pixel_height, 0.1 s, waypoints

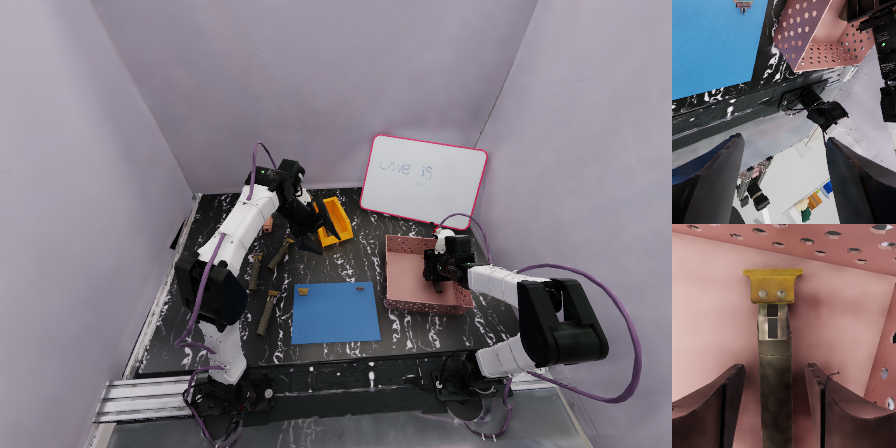R 338 806 470, -7 77 63, 99 0 11, 45. L -17 586 433, 58 81 4, 76 -57 31, 59. Camera 826, 1 76 64, 100 -1 0

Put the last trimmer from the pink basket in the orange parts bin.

R432273018500499500455 L329244236499502501501
